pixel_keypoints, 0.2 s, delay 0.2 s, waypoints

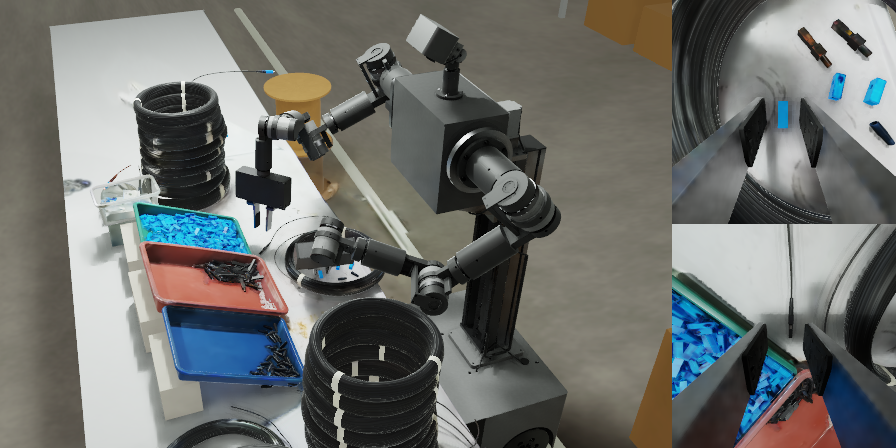R -211 1 2109, -6 88 47, 90 24 -35, 29. L -42 125 2026, -11 40 91, 98 -10 16, 28. Camera 1274, 0 -83 -56

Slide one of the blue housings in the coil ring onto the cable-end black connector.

R428444500419496501436503499 L489546501495568501476571501
